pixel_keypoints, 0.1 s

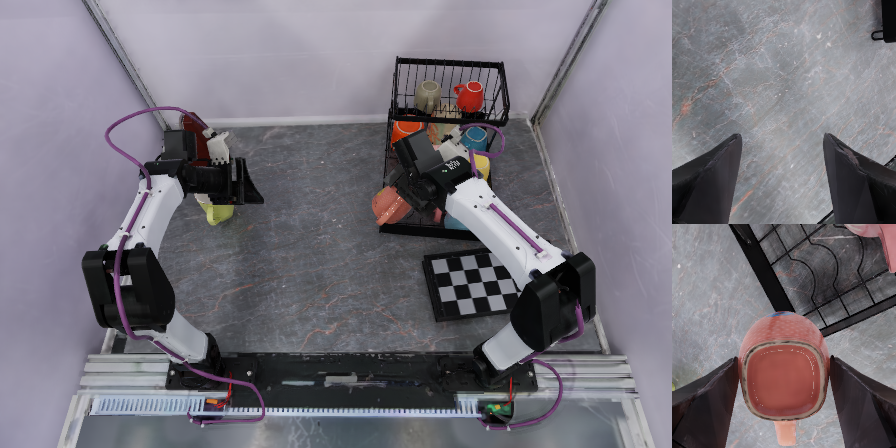R 157 -72 910, 9 -15 98, 74 67 3, 68. L -203 -61 959, 61 -3 79, 79 1 -61, 60. Camera 965, -5 -49 -87

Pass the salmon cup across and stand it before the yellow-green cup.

R576467429546433422559458439 L382466461442444423426459451
